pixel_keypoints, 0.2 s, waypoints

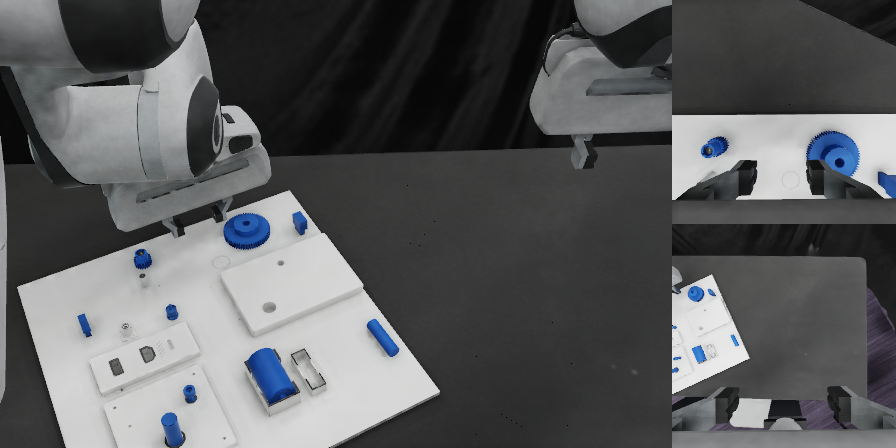R 258 -61 621, -2 69 72, 100 -4 6, 78. L -178 -5 935, 0 71 70, 88 -34 34, 43. Camera 706, 0 -71 -70

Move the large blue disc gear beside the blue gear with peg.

R848210500740397500853392500 L383373515417470515369494513
